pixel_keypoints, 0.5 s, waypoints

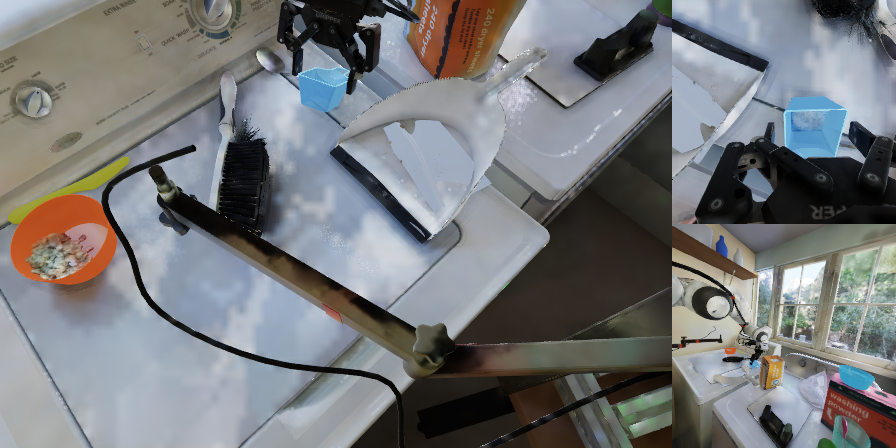R -20 -215 659, -12 68 73, -90 -38 21, 84. Camera 533, 0 -46 -89

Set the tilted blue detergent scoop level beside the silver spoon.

R496173502520309507458275506
